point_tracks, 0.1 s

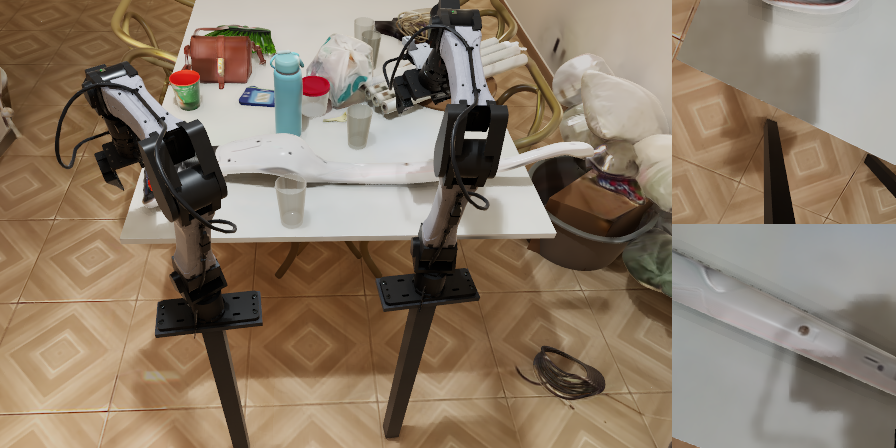R 178 -264 1152, -18 33 92, 92 -27 28, 87. L -391 -98 1076, -8 53 84, 87 -38 31, 94. Camera 907, 3 -70 -72
0: (437.4, 70.1, 1.041)
1: (395.8, 108.5, 1.137)
2: (438.9, 98.1, 1.167)
10: (129.1, 136.6, 0.975)
11: (171.2, 166.5, 1.094)
12: (116.1, 186.0, 1.058)

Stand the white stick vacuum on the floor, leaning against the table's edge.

0: (430.0, 71.6, 1.058)
1: (388.3, 110.2, 1.149)
2: (426.6, 96.8, 1.187)
10: (123.3, 153.2, 0.980)
11: (164.3, 180.9, 1.101)
12: (111.6, 205.2, 1.057)
